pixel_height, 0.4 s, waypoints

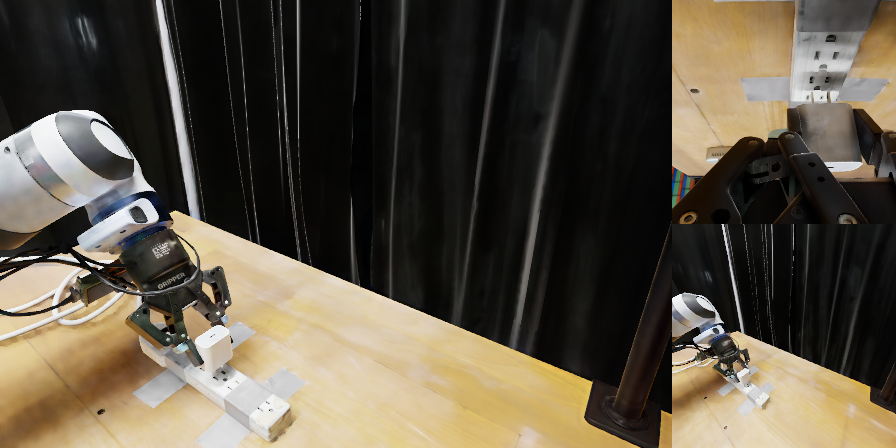R -168 379 416, 51 78 -37, 59 -1 81, 42. Camera 451, 0 43 90, 100 0 0

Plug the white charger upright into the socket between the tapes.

R219353073500500500460
